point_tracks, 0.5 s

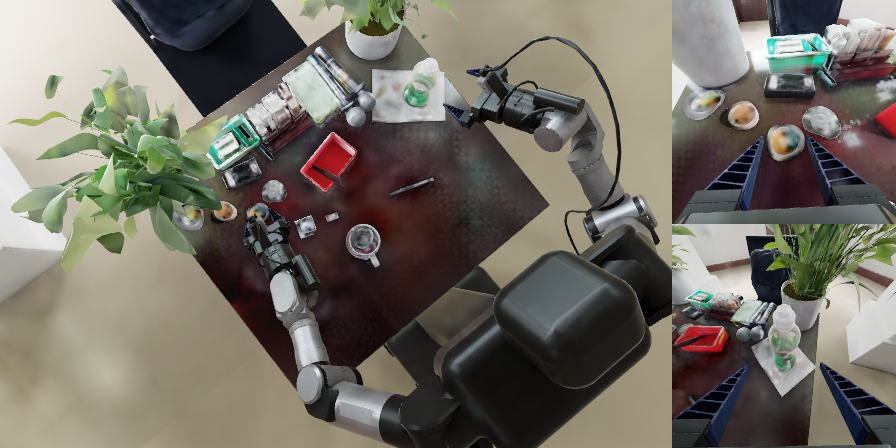R 304 -338 1242, -69 -45 57, 58 -81 7, 103. L -218 -23 1392, -42 -69 59, 87 -49 4, 64. Camera 1415, 0 -8 -100
0: (500.1, 103.4, 1.174)
1: (443.9, 108.0, 1.238)
2: (471.8, 69.1, 1.247)
10: (272.8, 246.6, 1.321)
11: (271.3, 208.3, 1.394)
12: (244.9, 223.1, 1.390)

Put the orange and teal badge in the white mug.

0: (500.0, 103.4, 1.174)
1: (443.9, 108.0, 1.238)
2: (471.9, 68.9, 1.246)
10: (273.4, 247.3, 1.338)
11: (271.7, 209.4, 1.410)
12: (245.9, 223.9, 1.407)
